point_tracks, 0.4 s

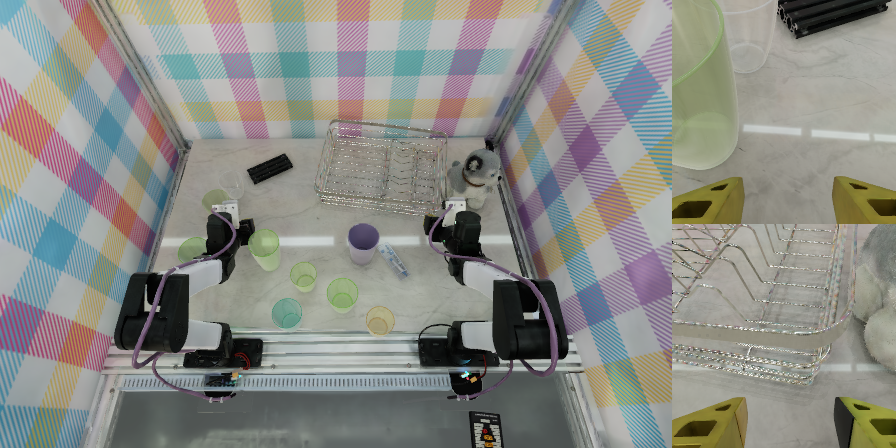R 298 -19 1002, -9 -51 86, 100 -2 10, 40. L -288 -4 1025, -3 -44 90, 100 -9 -2, 40. Camera 960, -1 -50 -86
0: (453.9, 240.2, 0.899)
1: (428.1, 217.8, 0.999)
2: (448.0, 217.5, 1.005)
10: (229.4, 242.4, 0.917)
11: (249.5, 221.8, 1.024)
12: (229.5, 223.6, 1.025)

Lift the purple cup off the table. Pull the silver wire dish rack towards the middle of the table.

0: (440.9, 238.4, 0.814)
1: (411.2, 232.6, 0.929)
2: (432.5, 229.5, 0.935)
10: (225.2, 221.2, 0.835)
11: (259.1, 210.9, 0.940)
12: (239.5, 204.6, 0.950)
